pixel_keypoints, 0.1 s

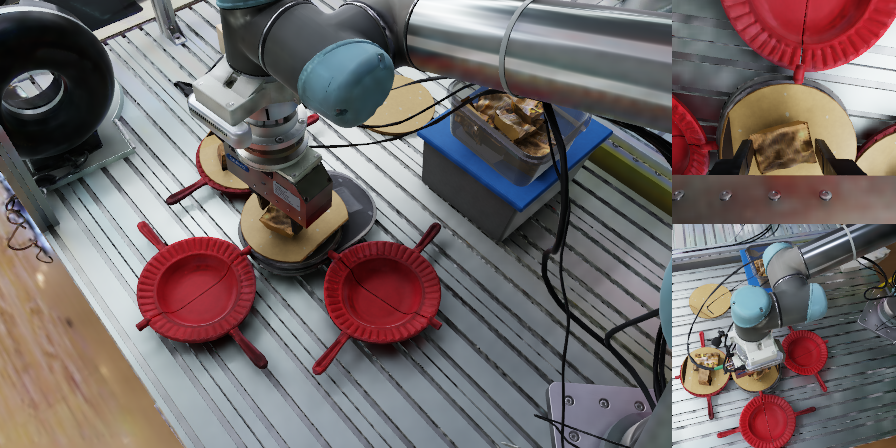R -79 -13 810, -2 58 81, -75 -55 37, 54. Camera 729, 2 -59 -81

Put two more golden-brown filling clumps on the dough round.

R449355449481476450427424460
